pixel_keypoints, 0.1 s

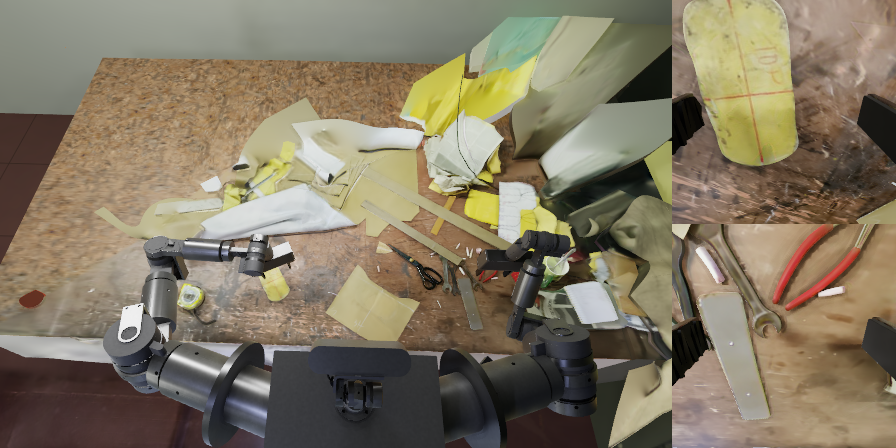R 582 184 1414, -2 46 89, 100 4 0, 96. L -227 177 1441, 4 43 90, 92 -36 13, 96. Camera 1419, 0 -48 -88

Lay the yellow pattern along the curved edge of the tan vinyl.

L434558507454565508424587501
